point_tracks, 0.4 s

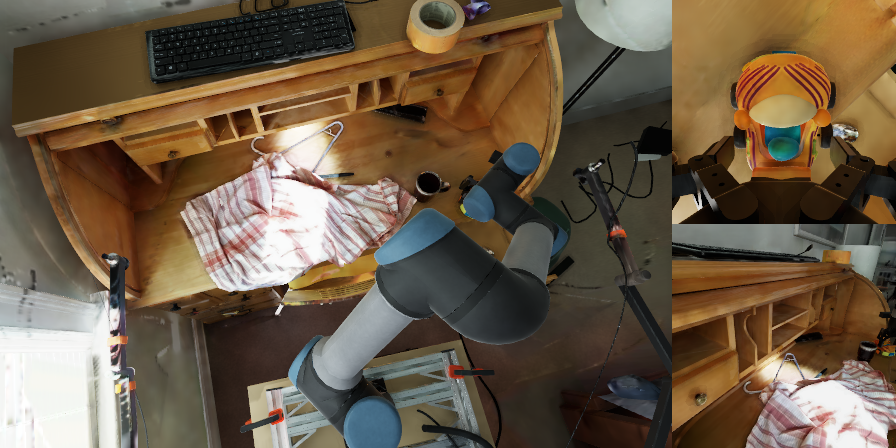R 426 -67 1123, 2 28 96, 86 48 -16, 85. Camera 1260, 0 -33 -94
0: (494.1, 186.3, 1.008)
1: (462.7, 193.4, 1.131)
2: (495.1, 209.9, 1.114)

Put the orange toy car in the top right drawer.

0: (492.9, 187.0, 1.010)
1: (469.3, 197.9, 1.130)
2: (486.8, 206.9, 1.120)
